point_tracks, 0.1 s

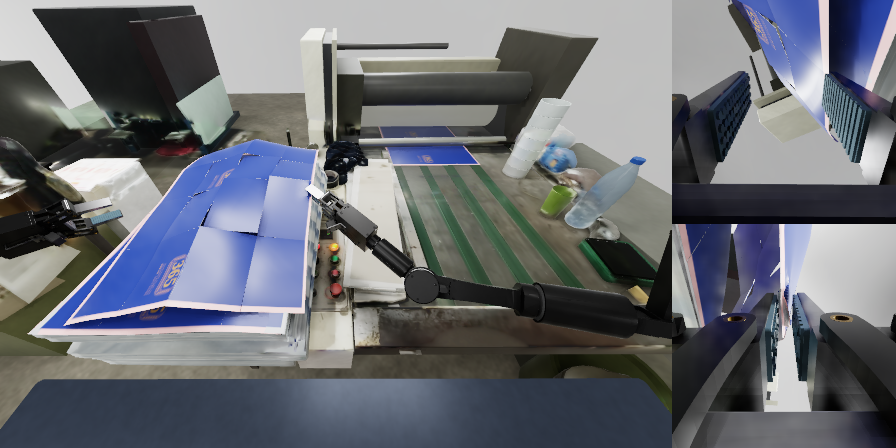R -62 -86 615, -71 -61 36, -8 -44 -89, 9. L -582 -38 590, 76 -40 51, -30 48 82, 48. Base. Camera 647, -1 -71 -70
0: (345.1, 218.8, 0.571)
1: (313.7, 195.1, 0.628)
2: (311.9, 189.1, 0.602)
10: (44.6, 228.2, 0.528)
11: (116.7, 215.9, 0.617)
12: (103.4, 201.9, 0.562)
base: (0.000, 0.000, 0.000)

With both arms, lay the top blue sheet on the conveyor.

0: (345.1, 217.8, 0.571)
1: (313.3, 192.1, 0.619)
2: (312.0, 188.1, 0.601)
10: (50.2, 228.8, 0.539)
11: (120.3, 216.2, 0.625)
12: (105.2, 201.0, 0.569)
